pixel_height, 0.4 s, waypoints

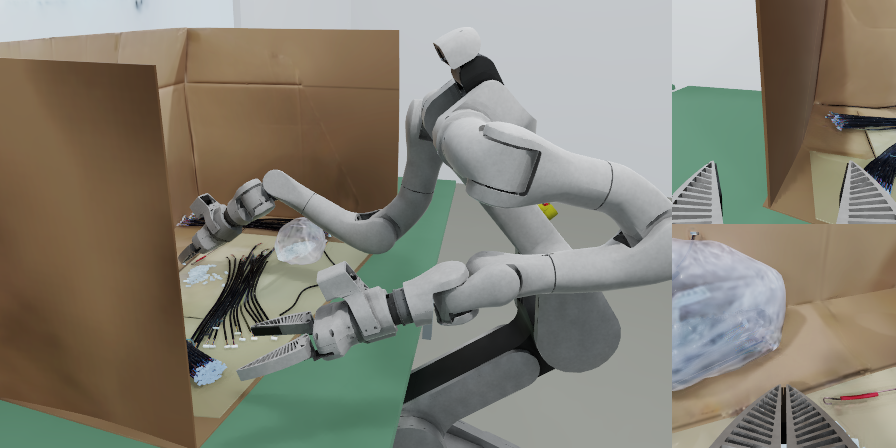R -416 675 1572, -66 64 40, 52 0 85, 1. L -137 542 885, -94 34 4, 4 -1 100, 119. Base. Camera 718, 0 34 94, 100 0 0

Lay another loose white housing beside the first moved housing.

R190239043500500500499 L251350176 B500500500
